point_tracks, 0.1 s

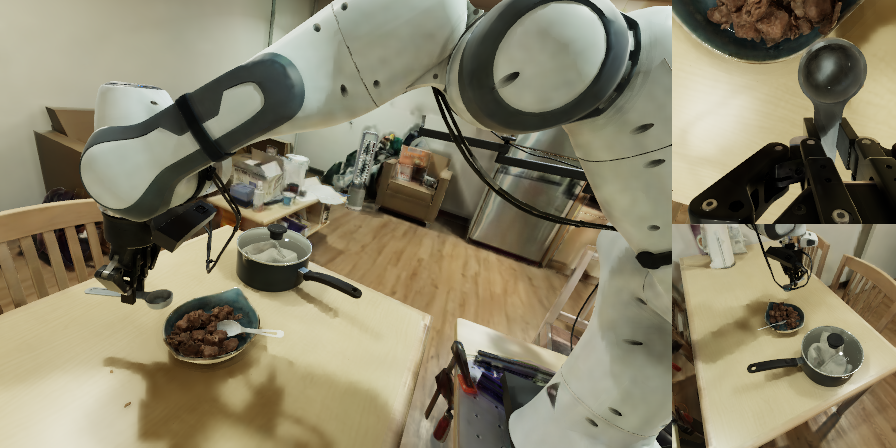R -356 121 523, -26 88 39, -4 40 -92, 19. Camera 511, 20 -90 -40
0: (133.0, 233.8, 0.476)
1: (140.4, 286.4, 0.541)
2: (125.7, 300.0, 0.506)

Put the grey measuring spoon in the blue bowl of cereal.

0: (175.9, 238.1, 0.488)
1: (175.4, 291.1, 0.546)
2: (167.5, 297.6, 0.528)
